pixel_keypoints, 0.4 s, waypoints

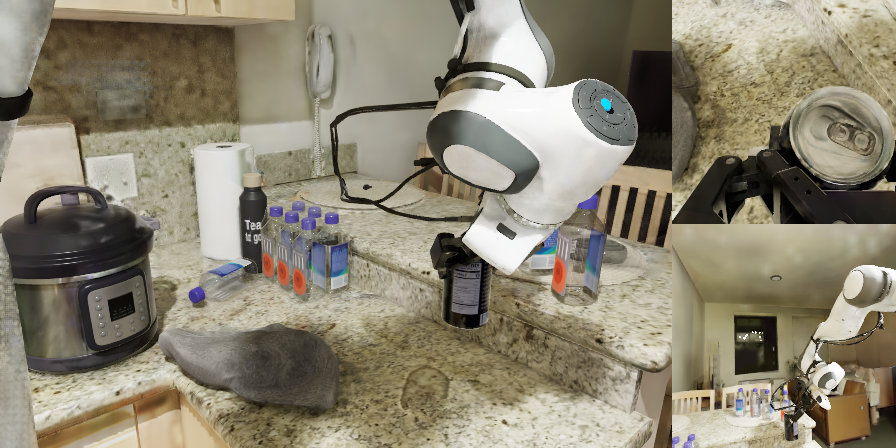R 185 65 757, -15 47 87, 98 -5 19, 67. Camera 495, 0 -96 -29

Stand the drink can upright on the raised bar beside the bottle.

R788489476723552488753550474
